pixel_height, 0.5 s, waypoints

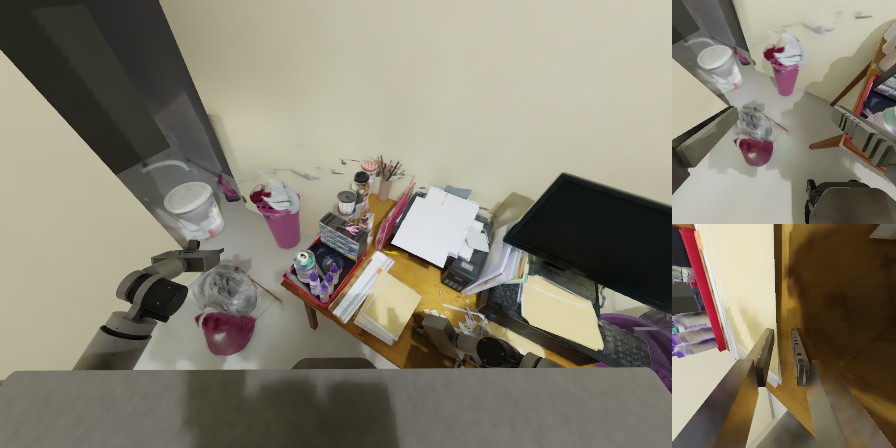R 297 887 245, -55 71 45, 55 71 -45, 15. L -423 650 421, -1 67 74, 100 0 1, 78. Base. Camera 916, 1 77 64, 100 -1 0

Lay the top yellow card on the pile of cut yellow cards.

R414327027500500500501 L209251266500500500500 B500500500
